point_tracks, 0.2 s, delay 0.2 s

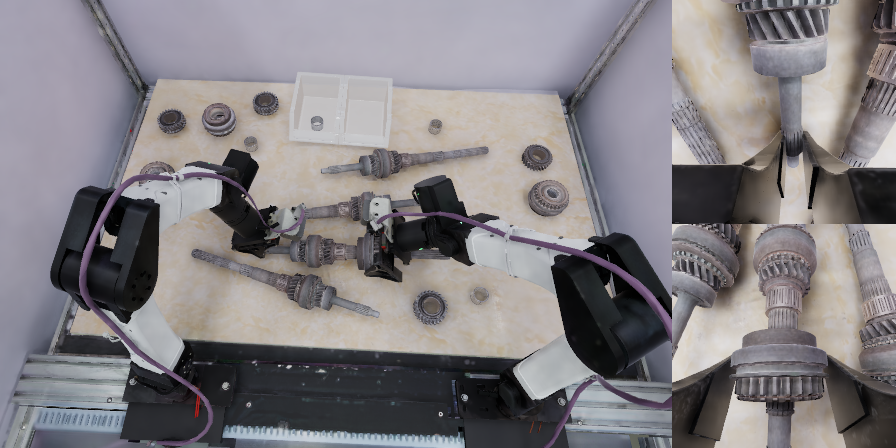R 69 59 848, -84 19 51, 7 -89 46, 84. L -156 55 897, 45 52 73, -12 84 -53, 17. Camera 840, 0 -46 -89
0: (425.5, 242.8, 0.787)
1: (368.8, 276.6, 0.824)
2: (370.7, 230.0, 0.872)
10: (228.3, 220.3, 0.810)
11: (262.0, 256.9, 0.888)
12: (265.6, 241.9, 0.907)

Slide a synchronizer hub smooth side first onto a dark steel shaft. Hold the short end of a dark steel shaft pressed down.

0: (406.8, 233.7, 0.792)
1: (349.9, 258.6, 0.837)
2: (354.1, 220.2, 0.870)
10: (230.2, 221.8, 0.819)
11: (263.7, 255.0, 0.901)
12: (265.5, 247.0, 0.912)
